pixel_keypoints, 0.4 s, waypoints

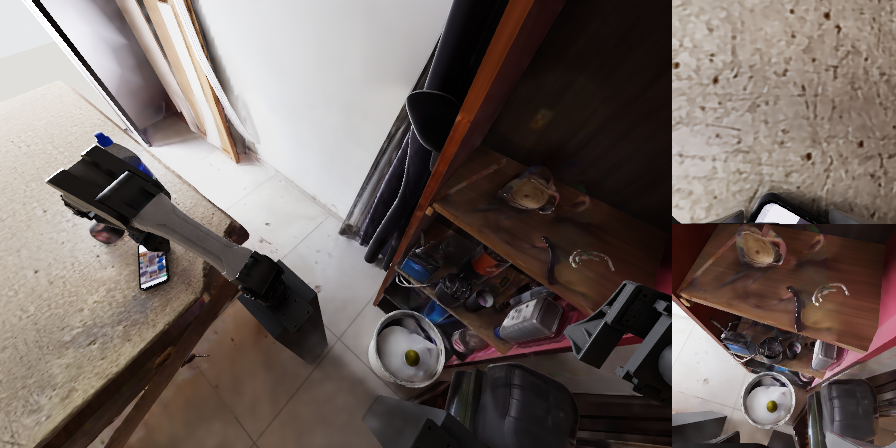R 347 161 330, 30 -12 95, 89 38 -23, 74. L -556 62 806, 21 28 94, 81 48 -33, 73. Camera 729, 0 -53 -85

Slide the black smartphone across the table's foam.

R860809500727660500810713500 L264555426317579436294556436
